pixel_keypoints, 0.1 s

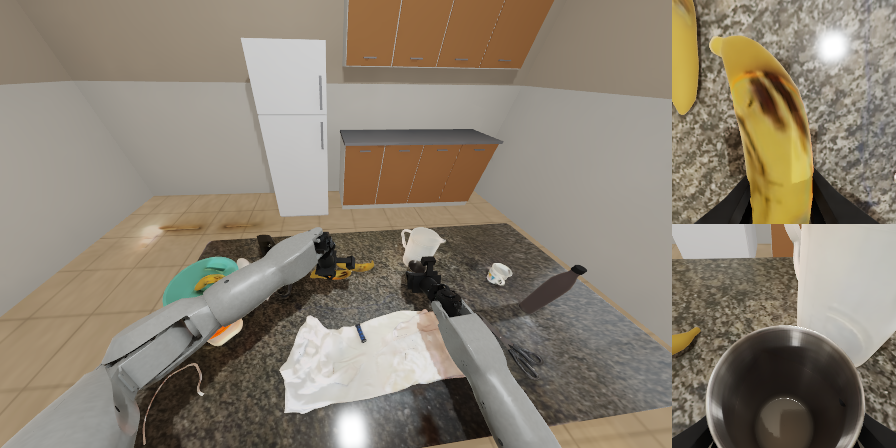R 325 202 770, -6 -19 98, 100 -3 5, 64. L -23 199 748, 14 69 71, -11 72 -68, 33. Base. Camera 743, 1 -77 -64

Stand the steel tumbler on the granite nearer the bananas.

R593597500568575500585573500 L496549521499580525501567513 B500500500
